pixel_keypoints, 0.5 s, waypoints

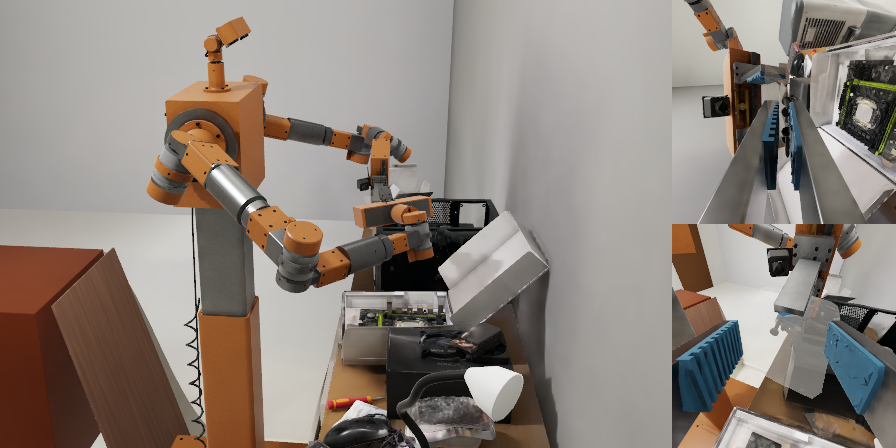R 103 -37 1762, -19 -8 98, 97 -16 17, 54. L 101 -54 1808, -10 61 -78, 3 79 61, 6. Camera 862, 0 -94 -34

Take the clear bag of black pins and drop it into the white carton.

R557482495527482495560473495 L544425500541471499541462501
